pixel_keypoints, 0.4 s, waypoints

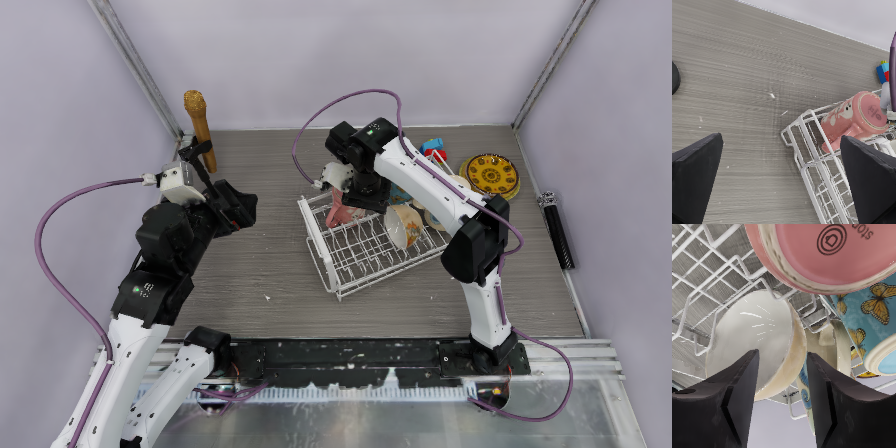R 110 -49 812, 9 33 94, 22 -93 30, 37. L -210 -45 685, 14 -71 69, 91 -18 -37, 89. Camera 856, -2 -49 -87

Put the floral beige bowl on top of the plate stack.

R549438505542489504548452506 L374534500
